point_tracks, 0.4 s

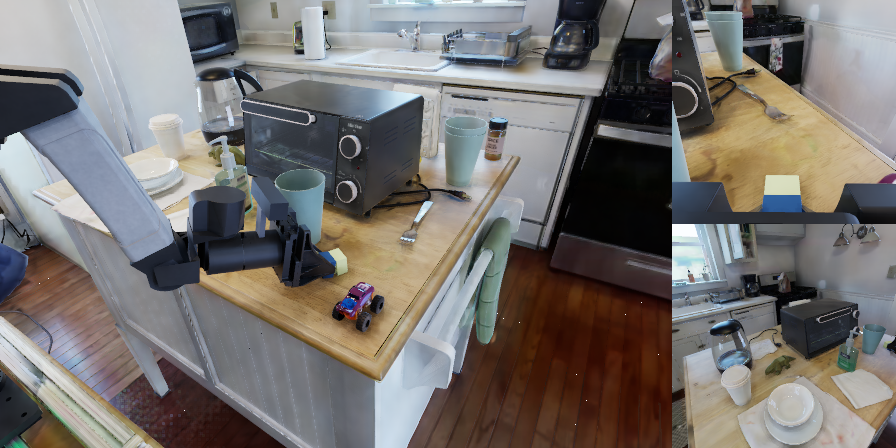R -20 69 638, 88 -7 46, 44 47 -77, 29. Camera 423, -5 -84 -54
0: (254.2, 273.9, 0.582)
1: (318.2, 256.9, 0.657)
2: (330.2, 272.8, 0.619)

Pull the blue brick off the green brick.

0: (245.1, 270.7, 0.572)
1: (309.5, 268.5, 0.650)
2: (317.5, 280.4, 0.624)
